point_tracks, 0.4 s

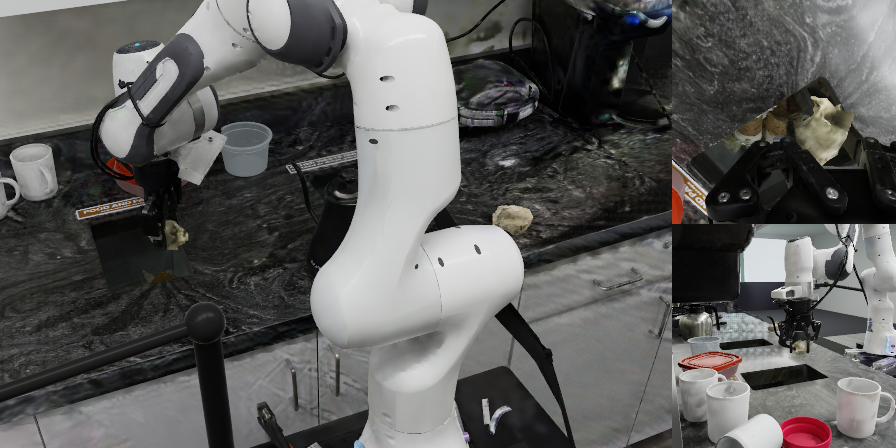R -295 20 1361, 0 83 55, -18 55 -82, 51. Camera 864, 0 -82 -58
0: (157.4, 175.5, 1.294)
1: (173.3, 224.2, 1.390)
2: (158.7, 247.1, 1.332)

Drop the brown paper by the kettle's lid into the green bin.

0: (136.0, 182.6, 1.314)
1: (149.1, 235.3, 1.395)
2: (142.5, 245.4, 1.370)
